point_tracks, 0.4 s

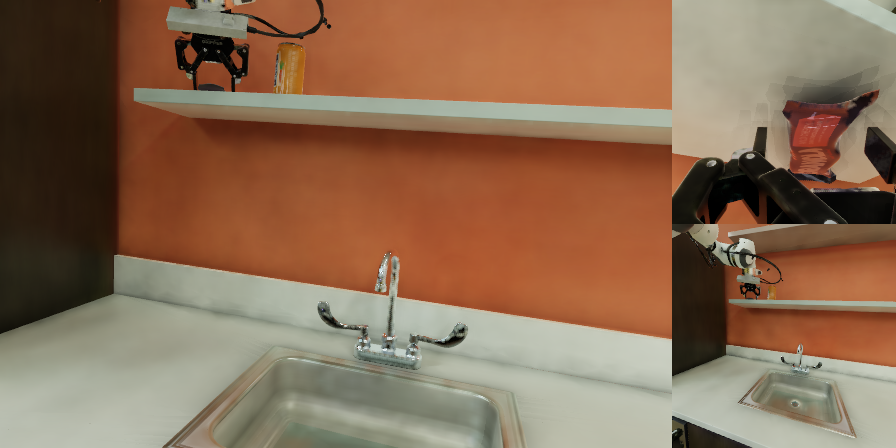R -255 -282 938, -13 75 64, -99 -5 -13, 69. Camera 402, 7 -99 -15
0: (212.1, 31.3, 0.861)
1: (236.7, 92.1, 0.944)
2: (193.2, 88.2, 0.932)

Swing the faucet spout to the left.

0: (206.2, 3.6, 0.783)
1: (233.5, 72.5, 0.866)
2: (186.3, 68.0, 0.854)
